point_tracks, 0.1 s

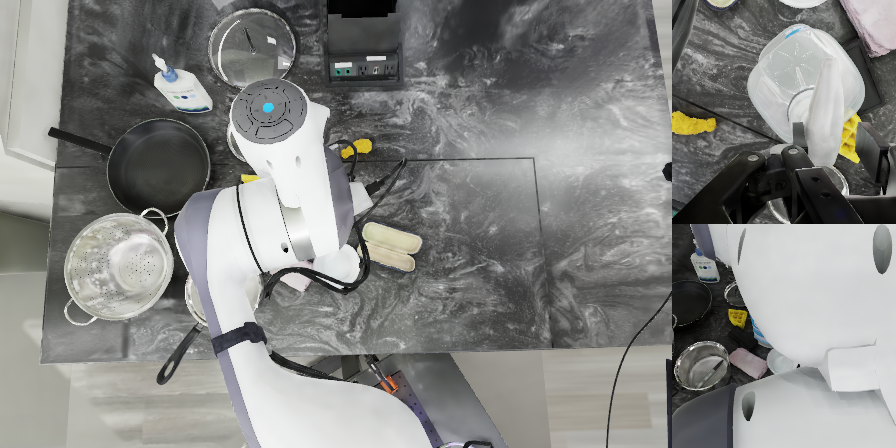R -63 -58 668, 0 13 99, -88 47 -7, 34. Camera 957, 0 -13 -99
0: (294.2, 174.7, 0.549)
1: (314.5, 185.5, 0.670)
2: (288.2, 199.1, 0.666)

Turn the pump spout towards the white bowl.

0: (294.8, 173.6, 0.549)
1: (315.5, 184.5, 0.669)
2: (289.5, 198.2, 0.666)
